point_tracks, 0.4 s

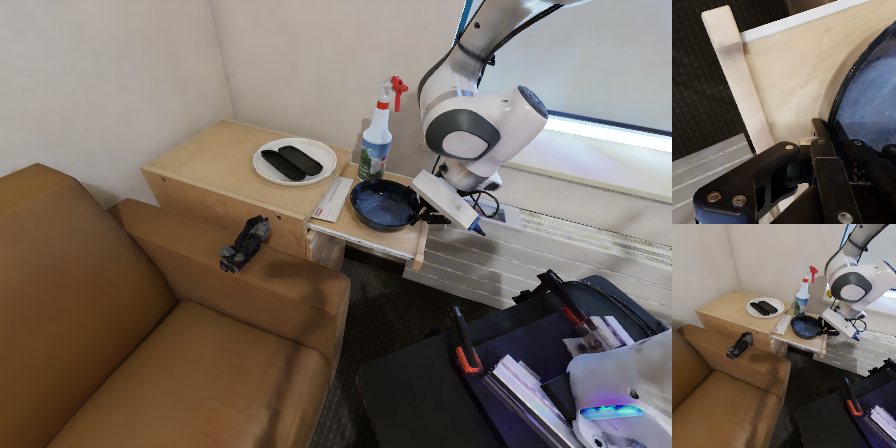R 198 -12 687, -32 50 81, -70 -69 16, 8. Camera 488, 6 -70 -71
0: (443.6, 191.2, 0.590)
1: (417.7, 223.2, 0.685)
2: (409.5, 215.6, 0.689)

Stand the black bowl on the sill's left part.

0: (449.2, 181.2, 0.572)
1: (420.7, 214.4, 0.667)
2: (414.6, 208.8, 0.671)
